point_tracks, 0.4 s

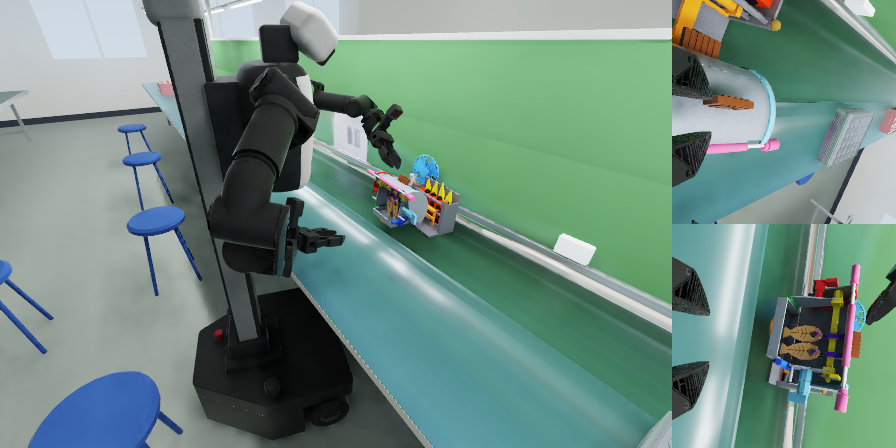R 8 37 1008, 72 -7 69, 67 32 -67, 40. L 222 -219 1164, 27 83 -49, -79 -10 -60, 28. Camera 647, 0 -86 -51
0: (309.9, 239.2, 0.925)
1: (332.4, 232.1, 1.028)
2: (344.9, 238.5, 0.988)
10: (383.6, 143.8, 1.223)
11: (390.2, 164.7, 1.150)
12: (398.8, 167.3, 1.179)

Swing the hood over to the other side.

0: (309.9, 239.2, 0.925)
1: (332.4, 232.1, 1.028)
2: (344.9, 238.5, 0.987)
10: (387.4, 145.7, 1.223)
11: (393.2, 166.5, 1.149)
12: (401.7, 169.4, 1.175)
